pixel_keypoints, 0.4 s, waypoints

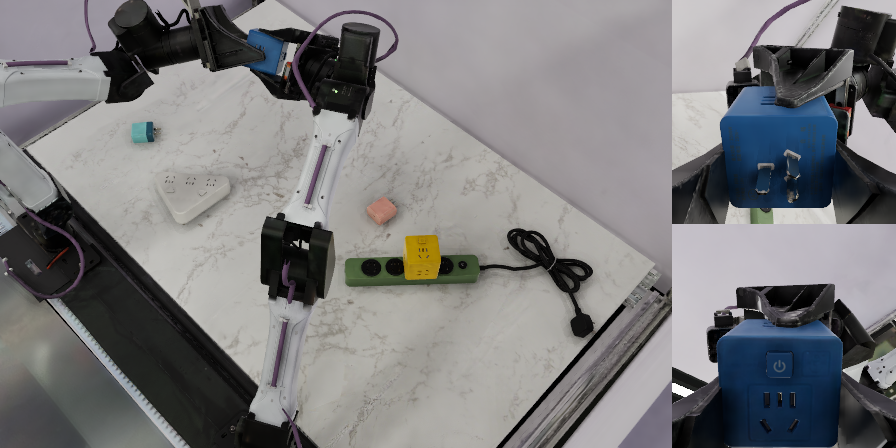R -116 -282 1172, -69 -44 58, -29 90 33, 60. L -126 -286 1176, 97 -17 -16, -10 32 -94, 60. Camera 1175, 0 -56 -83

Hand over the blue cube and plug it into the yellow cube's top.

R480280501433227506428260495 L347269500409252492422244508
